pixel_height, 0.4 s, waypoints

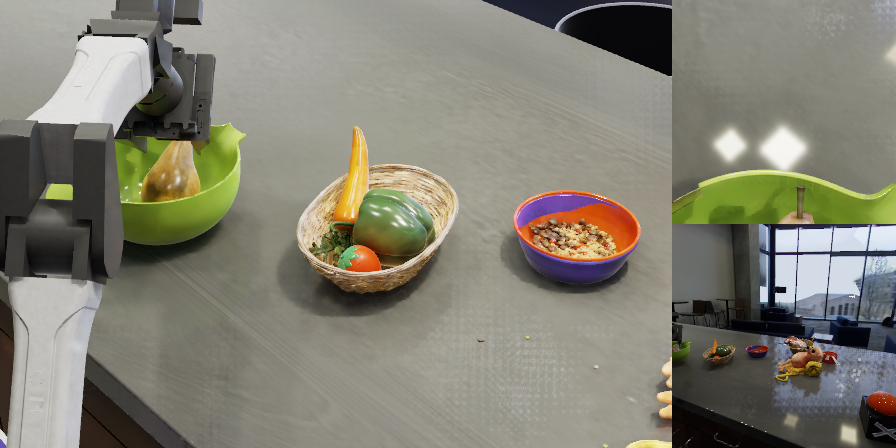R -192 700 1214, 6 67 74, 100 0 -8, 61. Camera 791, 0 55 83, 100 0 0

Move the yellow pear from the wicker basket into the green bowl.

R161123145499500500499
